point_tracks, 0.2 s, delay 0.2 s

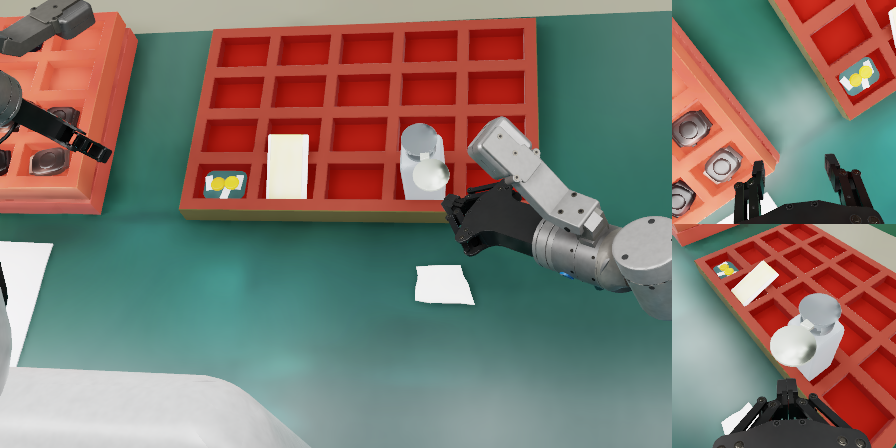R 126 -22 848, -58 -24 78, 63 -74 24, 0. L -303 -98 921, 30 21 93, 81 46 -37, 59. Camera 874, -16 -42 -89
0: (535.3, 231.4, 0.754)
1: (444.8, 211.0, 0.845)
2: (455.6, 197.7, 0.850)
10: (13.3, 106.5, 0.809)
11: (105.9, 155.6, 0.907)
12: (60.3, 128.0, 0.936)

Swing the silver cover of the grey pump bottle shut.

0: (525.8, 213.7, 0.742)
1: (435.0, 194.6, 0.833)
2: (446.0, 181.1, 0.838)
10: (13.3, 106.3, 0.809)
11: (106.2, 155.5, 0.906)
12: (60.0, 127.5, 0.936)
